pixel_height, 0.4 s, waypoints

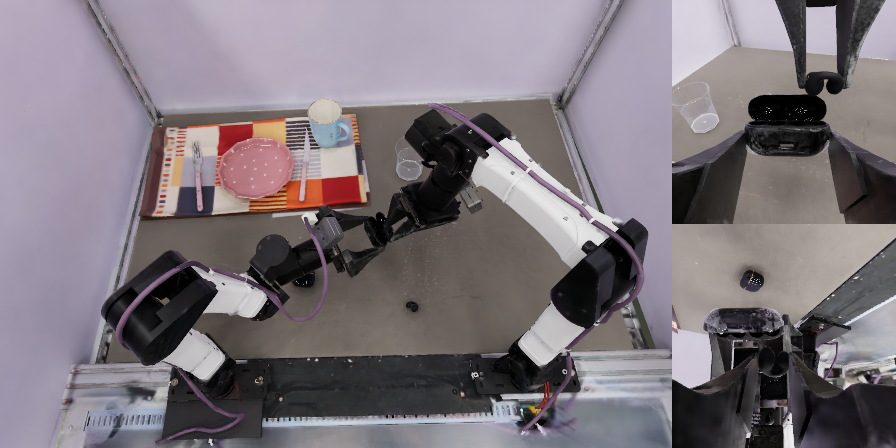R 77 726 403, -32 95 -7, 38 6 -92, 26. L 33 766 416, 91 -13 39, 40 9 -91, 67. Camera 951, -4 87 50, 100 5 0

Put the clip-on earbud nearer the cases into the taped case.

R398228228504502495495 L374237186499504499459
